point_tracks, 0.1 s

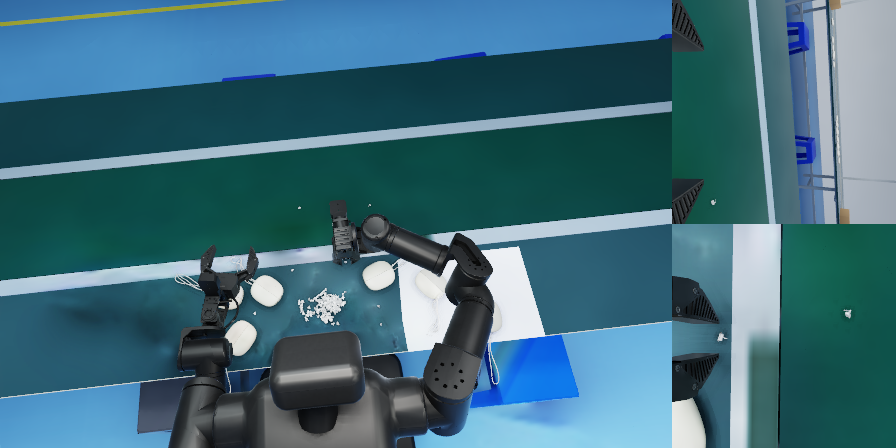R 33 118 1272, 3 37 93, 99 -12 2, 29. L -313 60 1198, 4 -79 61, 100 4 -1, 108. Camera 1270, -2 -37 -93
0: (346.1, 248.6, 1.160)
1: (338.8, 260.8, 1.271)
2: (353.6, 259.0, 1.272)
10: (226.0, 277.6, 1.125)
11: (255.0, 244.3, 1.197)
12: (213.6, 242.5, 1.198)

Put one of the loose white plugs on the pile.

0: (345.6, 249.1, 1.161)
1: (338.5, 261.2, 1.272)
2: (352.9, 259.4, 1.273)
